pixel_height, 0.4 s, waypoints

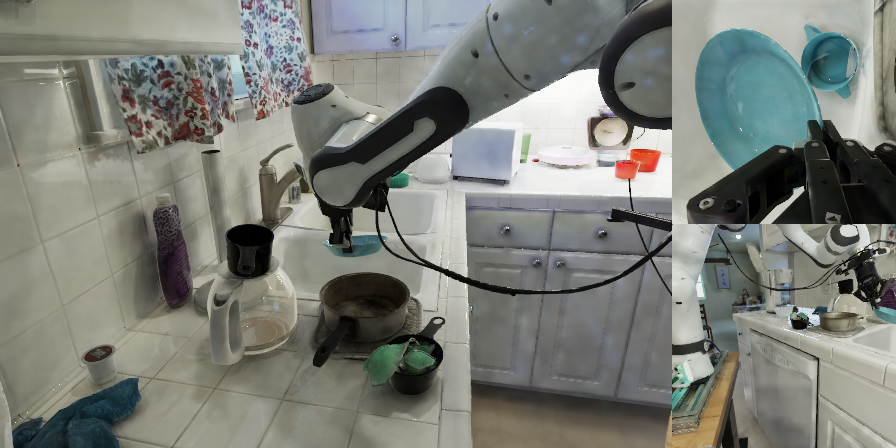R 7 363 832, 13 92 37, -18 39 -90, 2. Camera 464, -2 35 94, 100 5 0

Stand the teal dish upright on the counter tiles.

R354258165521451504498
